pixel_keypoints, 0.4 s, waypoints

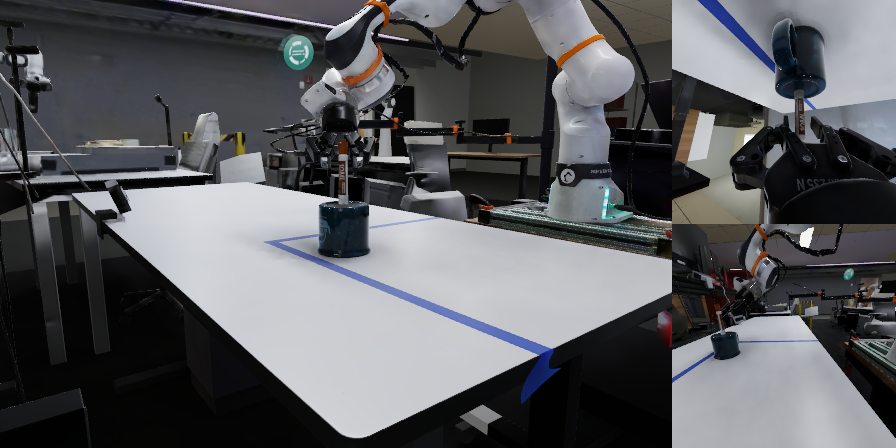R 11 -102 867, 3 72 -70, 100 -1 3, 45. Camera 218, -1 -98 -19

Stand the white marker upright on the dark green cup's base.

R504347526491398527522398527
